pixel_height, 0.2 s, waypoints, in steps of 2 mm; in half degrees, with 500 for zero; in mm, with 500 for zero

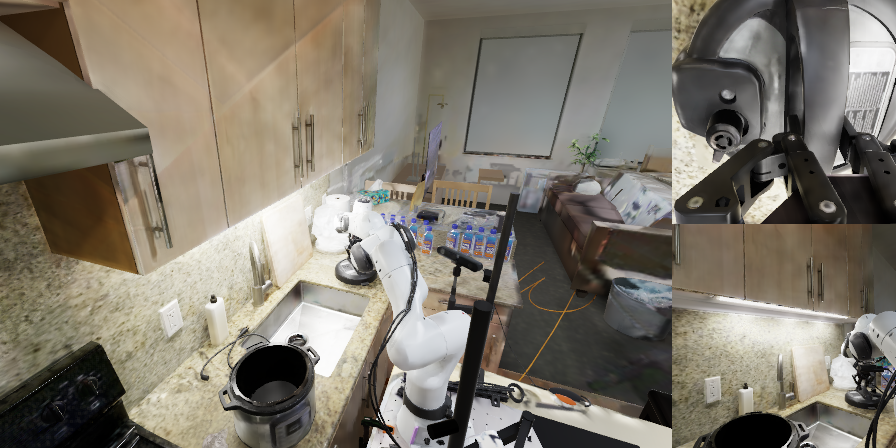R 102 819 1466, -6 99 16, -94 0 -33, 29. Camera 1081, 0 39 92, 100 0 0

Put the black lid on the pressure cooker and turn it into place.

R355250160500500500471
